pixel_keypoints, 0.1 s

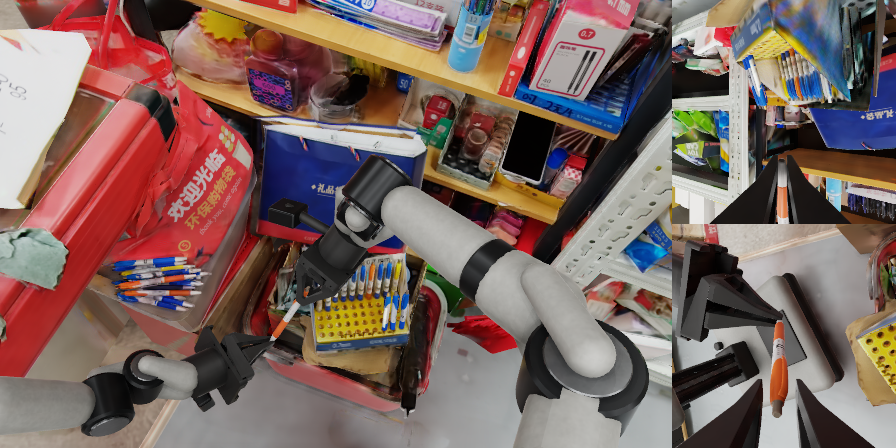R -41 101 820, -48 68 56, 42 -38 82, 21. L -108 184 881, 71 -22 67, -58 -72 38, 6. Camera 970, 2 -49 -87

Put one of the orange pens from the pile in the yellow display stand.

R511523502464617499478595504 L363724500427670499434686501
